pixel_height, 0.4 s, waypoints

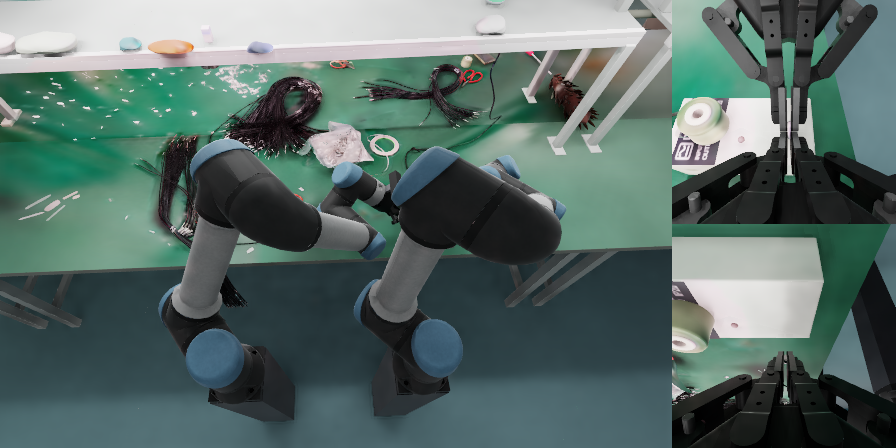R 251 931 630, -71 70 -1, 1 0 -100, 4. L 216 945 629, 70 71 1, 1 0 -100, 4. Camera 1049, -1 85 53, 100 1 0

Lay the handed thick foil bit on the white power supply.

R419212118500500500496 L407215104500500500518
